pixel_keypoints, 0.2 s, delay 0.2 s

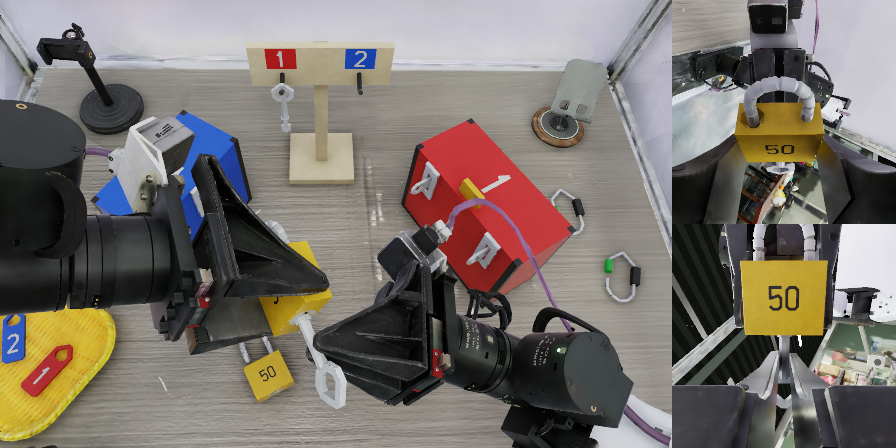R -5 85 362, -88 -38 -28, -47 59 66, 7. L -34 53 369, 82 0 57, 47 -58 -67, 54. Camera 720, 2 -48 -88

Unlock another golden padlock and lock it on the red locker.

R625745500499662508487680495 L281642532463592537449623468
